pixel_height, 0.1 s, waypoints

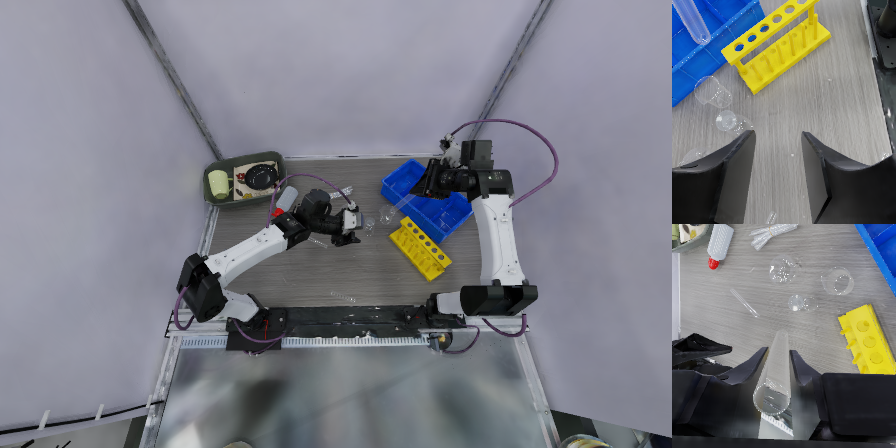R 223 639 477, -48 65 59, 85 51 13, 18. L 49 735 385, 91 42 5, -3 18 -98, 40. Camera 966, -2 87 50, 100 3 0

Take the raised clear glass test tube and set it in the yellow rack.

R418196300498497486482 L353245191498504517501
